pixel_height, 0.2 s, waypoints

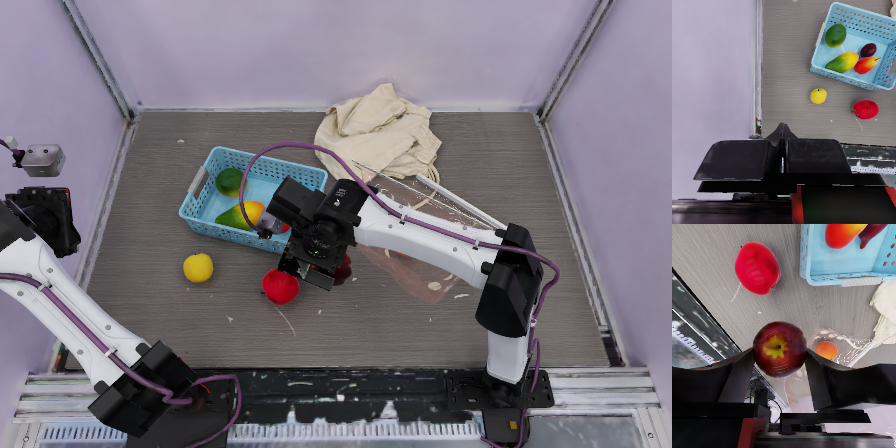R -14 782 386, -22 95 21, 32 -13 94, 76. L -422 641 366, -7 73 68, 100 6 5, 0. Camera 943, 0 86 52, 100 0 0

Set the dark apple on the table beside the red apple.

R325261149509491502483 L073235301
